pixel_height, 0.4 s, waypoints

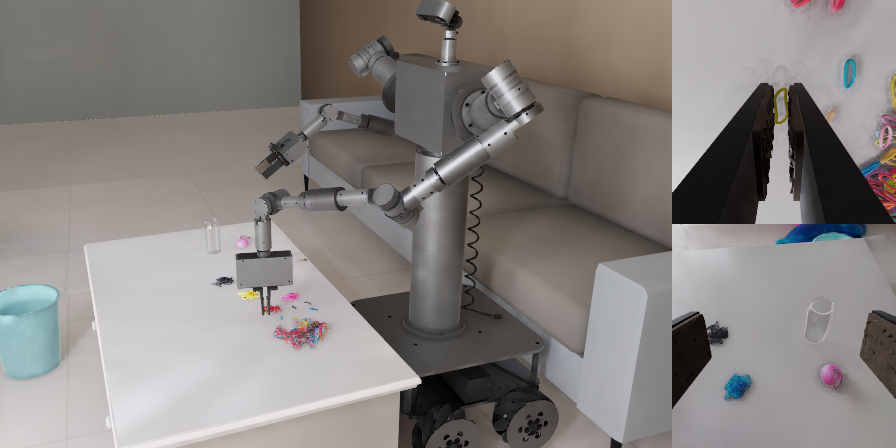R -239 605 2164, -75 60 -28, -33 4 94, 78. L -192 857 1668, -1 100 2, 99 0 17, 6. Camera 897, 0 34 94, 100 0 0

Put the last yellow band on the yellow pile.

R263171292 L254295039515490522494
